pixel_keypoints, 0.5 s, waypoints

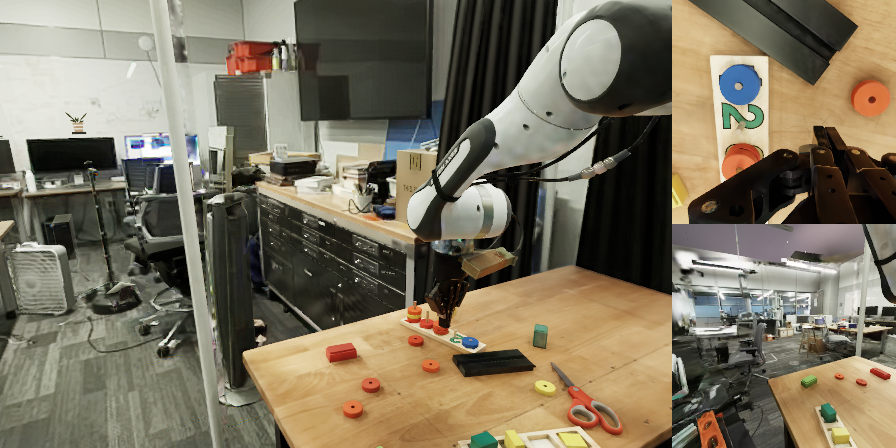R 240 214 915, -1 97 26, -77 16 -62, 0. Camera 515, -1 -97 -24

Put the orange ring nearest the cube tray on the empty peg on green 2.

R602584456609653479586672436
